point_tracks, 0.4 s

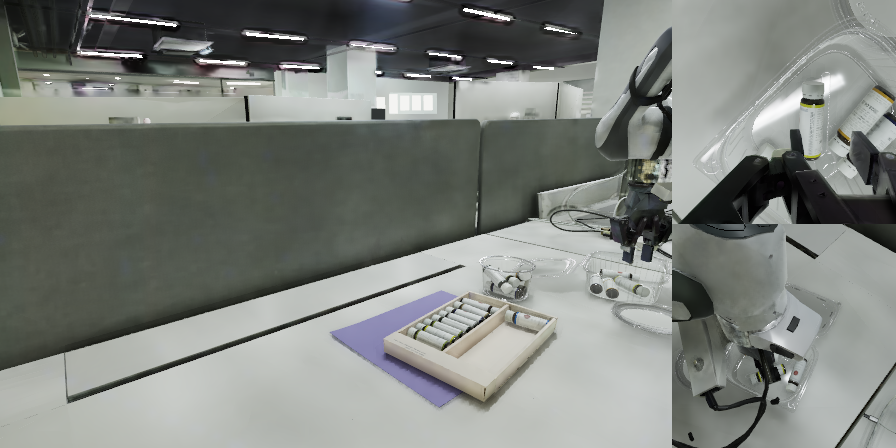R 668 73 865, 2 97 22, -99 5 -10, 36. Camera 376, -3 -97 -23
0: (646.1, 203.5, 0.839)
1: (649.4, 256.3, 0.868)
2: (626.1, 257.7, 0.863)

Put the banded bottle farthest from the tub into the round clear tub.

0: (640.3, 227.7, 0.857)
1: (643.7, 278.6, 0.886)
2: (620.7, 280.0, 0.881)
